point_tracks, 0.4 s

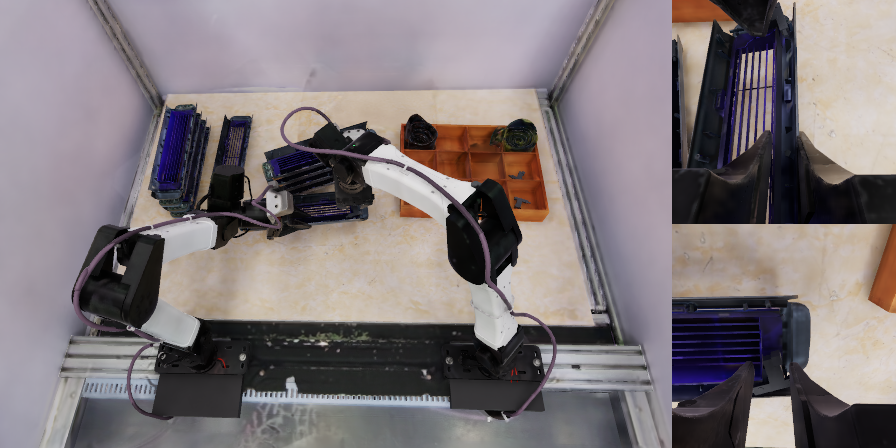R 39 -48 975, 4 7 100, 100 -9 -3, 27. L -67 -7 979, 96 1 27, 9 94 -33, 18. Camera 956, -6 -48 -88
0: (353.4, 195.0, 0.855)
1: (342.9, 203.5, 0.976)
2: (363.8, 201.5, 0.974)
10: (252.0, 220.5, 0.947)
11: (306.6, 229.0, 0.973)
12: (305.6, 213.2, 0.985)

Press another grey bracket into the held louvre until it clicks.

0: (353.7, 196.2, 0.859)
1: (343.8, 205.2, 0.979)
2: (364.2, 203.0, 0.977)
10: (252.0, 220.5, 0.947)
11: (306.3, 225.3, 0.976)
12: (305.8, 217.0, 0.982)
